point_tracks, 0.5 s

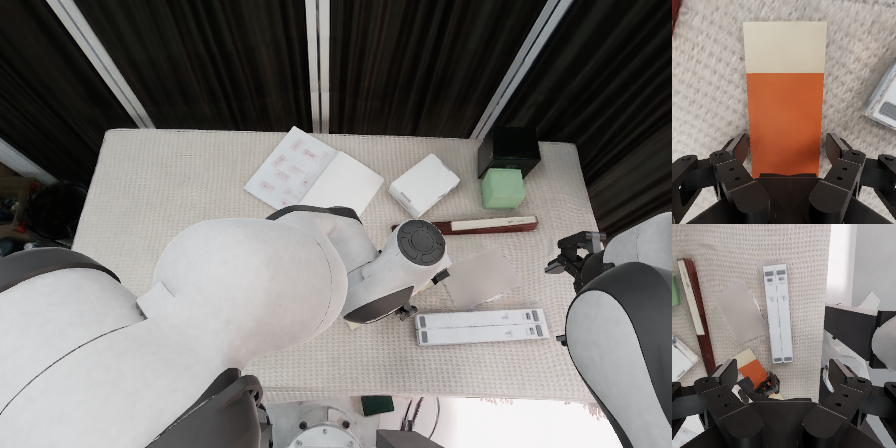R 300 107 535, -3 38 93, -3 93 -38, 85. L 107 145 842, -3 37 93, 48 82 -31, 74. Camera 845, 3 -37 -93
0: (621.8, 282.1, 0.424)
1: (552.5, 265.8, 0.555)
2: (566.6, 344.1, 0.515)
10: (396.0, 278.8, 0.731)
11: (398.3, 312.2, 0.828)
12: (375.3, 273.4, 0.857)

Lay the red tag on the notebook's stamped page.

0: (621.4, 281.9, 0.424)
1: (552.3, 265.7, 0.555)
2: (566.3, 344.0, 0.516)
10: (396.3, 278.7, 0.727)
11: (392.1, 301.3, 0.832)
12: (381.5, 283.3, 0.845)
